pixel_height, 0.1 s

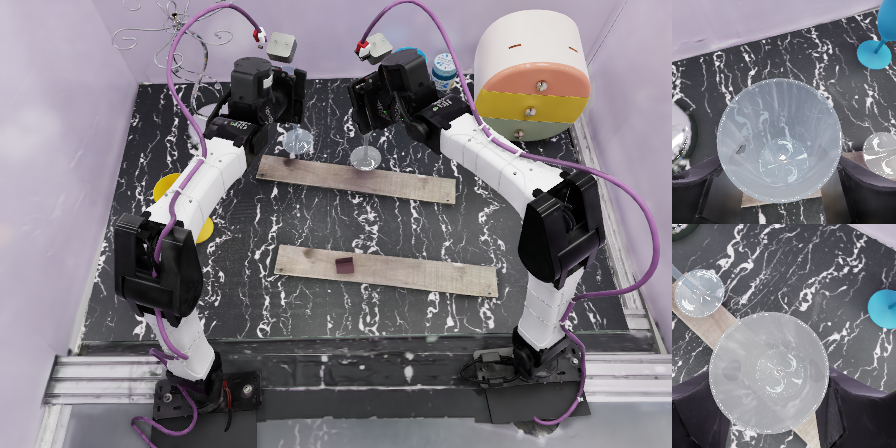R 37 738 655, -47 50 72, 84 0 55, 51. L -114 721 675, 26 38 89, 96 0 -28, 51. Camera 962, -3 88 47, 100 3 0

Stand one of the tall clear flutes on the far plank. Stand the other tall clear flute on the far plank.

R359116220503495502490 L278108221501496500489
